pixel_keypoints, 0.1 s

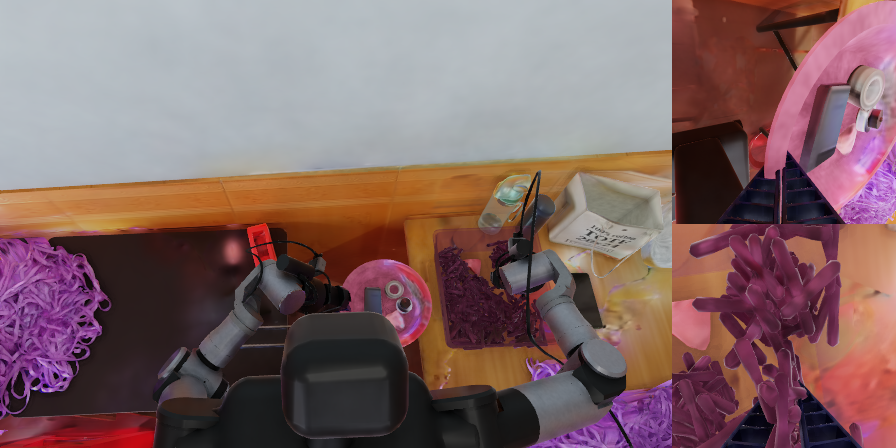R 480 162 1348, 17 14 98, 98 3 -18, 18. L 30 220 1273, 56 27 79, 82 -34 -46, 4. Camera 1331, 0 -42 -91

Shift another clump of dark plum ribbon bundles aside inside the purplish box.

R681588510670590508677591511 L485616500514626502509628499
